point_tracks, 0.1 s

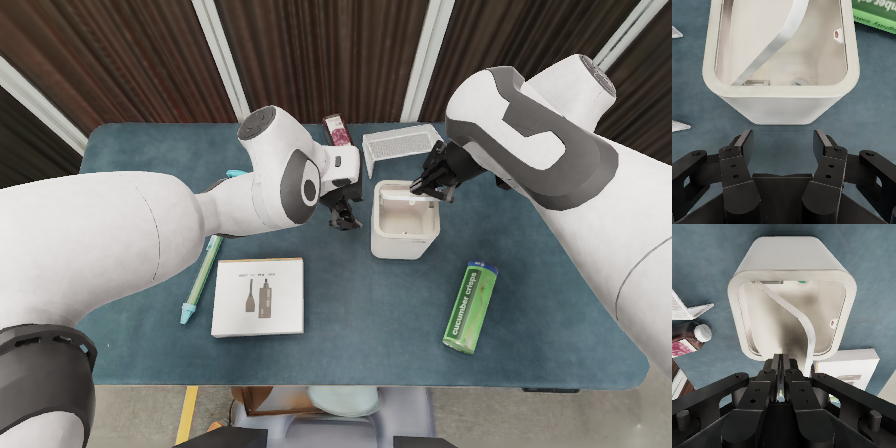R 163 -73 707, -47 33 82, -5 92 -39, 2. L 43 -30 789, 48 36 80, -5 92 -39, 54. Camera 864, -1 -39 -92
0: (466.5, 157.1, 0.608)
1: (419.1, 181.7, 0.711)
2: (419.5, 191.4, 0.702)
10: (328.0, 185.8, 0.693)
11: (355.2, 226.0, 0.774)
12: (356.1, 195.3, 0.803)

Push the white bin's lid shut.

0: (463.6, 175.3, 0.616)
1: (417.3, 197.0, 0.719)
2: (417.6, 206.1, 0.711)
10: (328.0, 185.4, 0.693)
11: (355.7, 225.8, 0.773)
12: (356.6, 195.1, 0.802)
